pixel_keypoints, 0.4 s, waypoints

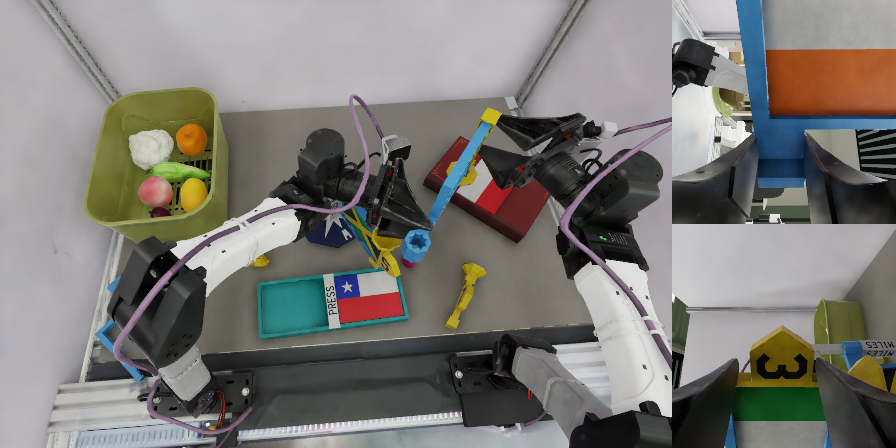R 258 -146 579, -49 -78 39, 0 45 89, 69. L 135 4 552, 95 29 -15, 0 -46 -89, 38. Camera 816, -1 -45 -89

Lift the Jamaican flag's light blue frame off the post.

R722462503683350517666405520 L500464463577490489575496431
